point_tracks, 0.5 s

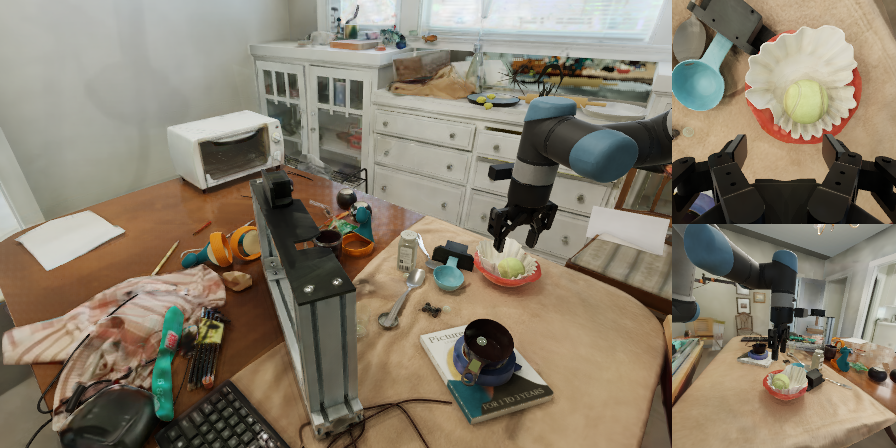R 386 43 810, 3 86 52, 98 -13 16, 67. Camera 594, -3 -86 -52
0: (528.4, 194.1, 0.748)
1: (496.8, 246.8, 0.803)
2: (533.1, 241.3, 0.817)

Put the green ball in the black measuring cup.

0: (530.1, 192.1, 0.775)
1: (500.4, 244.1, 0.827)
2: (533.4, 237.3, 0.846)
